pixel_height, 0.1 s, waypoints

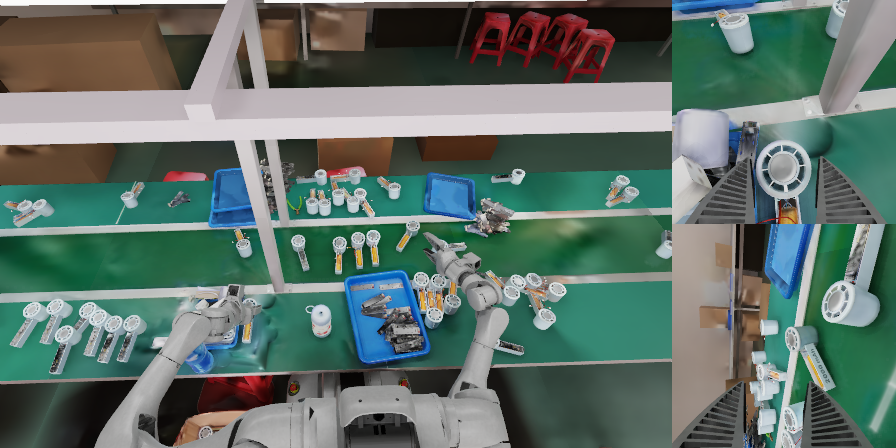R 359 1090 793, -31 38 87, 13 93 -35, 64. L -311 1182 568, 5 84 55, 100 1 -10, 71. Camera 1242, 0 78 63, 100 -1 0

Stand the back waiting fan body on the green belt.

R427243153500500500501 L250307058500501501499
